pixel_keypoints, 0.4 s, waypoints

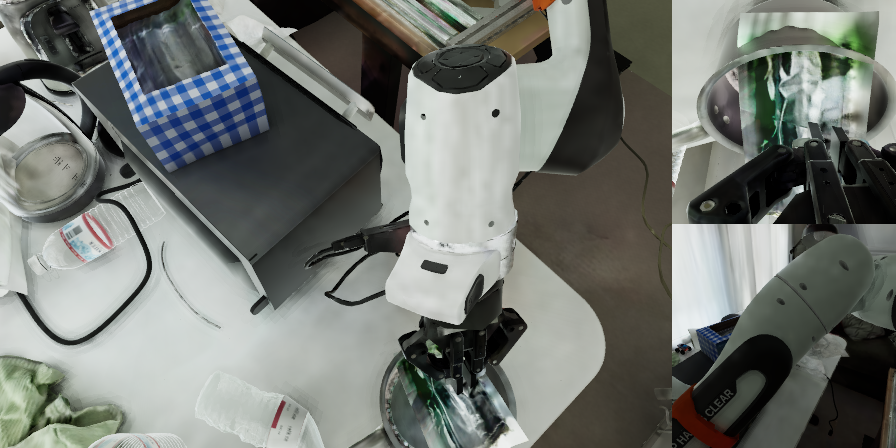R 139 176 476, 15 85 50, 97 -22 9, 11. Camera 610, -2 -45 -89

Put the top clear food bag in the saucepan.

R618616548613740539629732537
